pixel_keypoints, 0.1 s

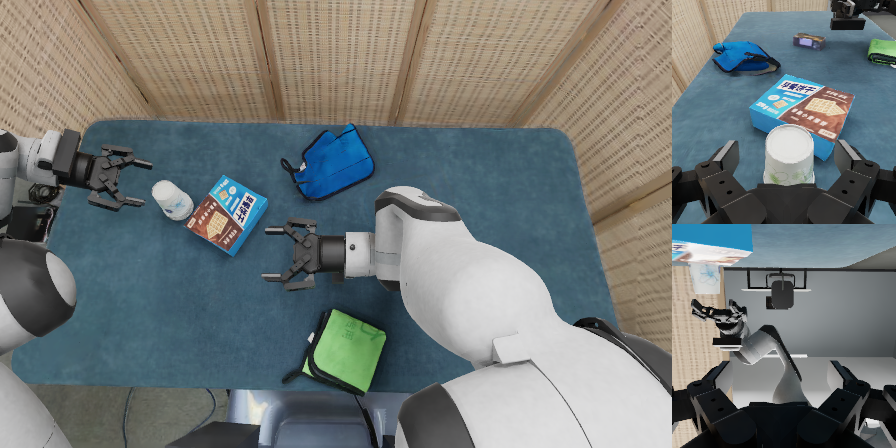R -138 59 725, -100 -1 -2, 0 93 -36, 85. L -432 -91 824, 86 19 48, 0 93 -36, 85. Camera 873, 2 -36 -93

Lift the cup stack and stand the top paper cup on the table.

L261426516318477515325416515
